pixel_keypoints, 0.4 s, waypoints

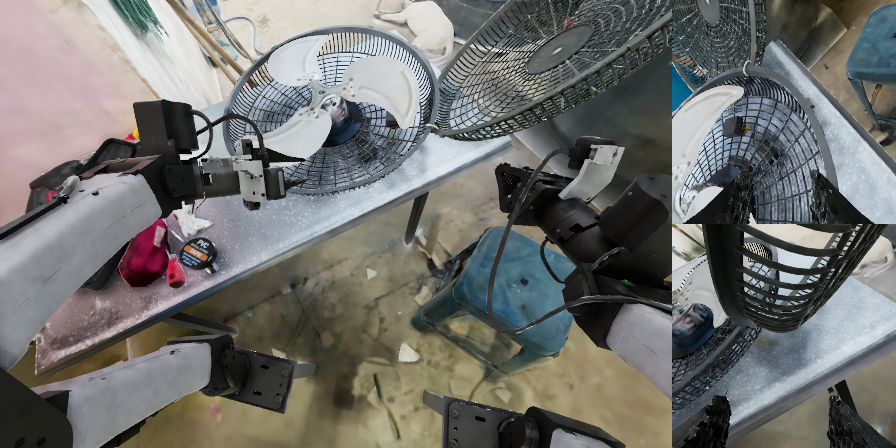R 282 -80 457, -19 -69 69, 95 5 32, 48. L -62 -87 473, 90 -16 41, 6 97 23, 31. Camera 557, -10 -44 -89

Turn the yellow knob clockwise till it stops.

R734503500659421499694428502 L385441498463460505461409512
